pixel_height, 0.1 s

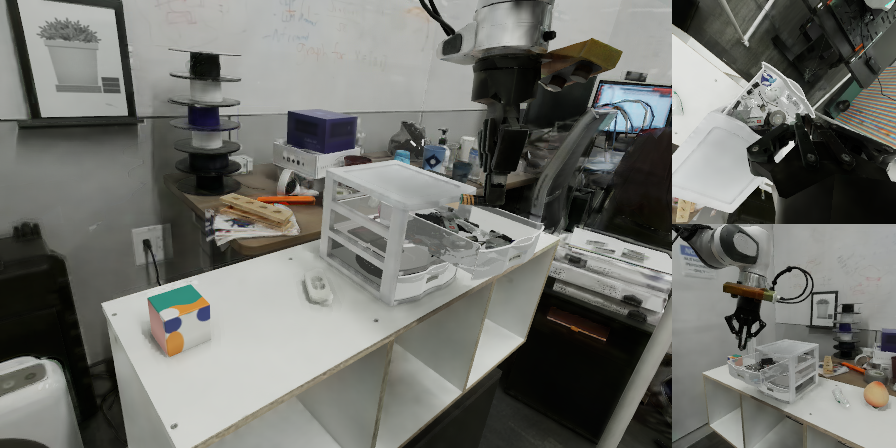R 220 153 489, 7 97 -22, -14 -21 -97, 13. Camera 365, 3 40 92, 100 -9 0

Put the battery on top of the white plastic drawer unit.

R468185212500500500487
